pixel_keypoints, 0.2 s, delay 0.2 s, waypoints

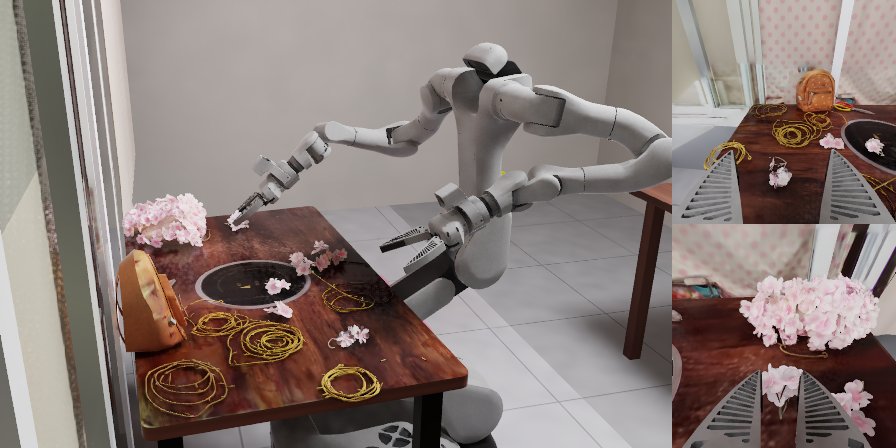R -314 -16 2230, -74 67 8, -21 -34 92, 48. L 137 78 1625, -87 47 -17, -34 -32 88, 119. Camera 821, 0 -94 -34

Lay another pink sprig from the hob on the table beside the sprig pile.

R430469506403512509403502505 L603514500548536498571566502
